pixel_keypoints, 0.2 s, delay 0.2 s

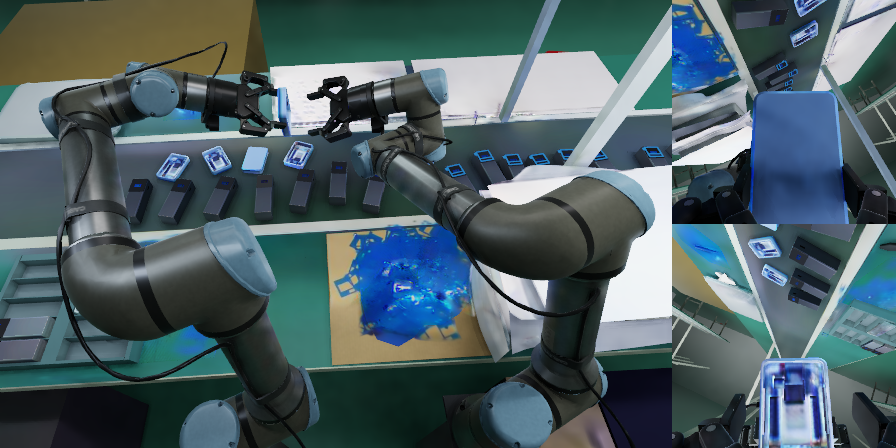R -66 -260 938, -91 11 40, 4 98 -18, 88. L -121 -265 907, 90 5 44, -3 -98 19, 74. Camera 1047, -2 -57 -82

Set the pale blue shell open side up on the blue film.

R503323502457309502458371502 L396316500448315496449347504
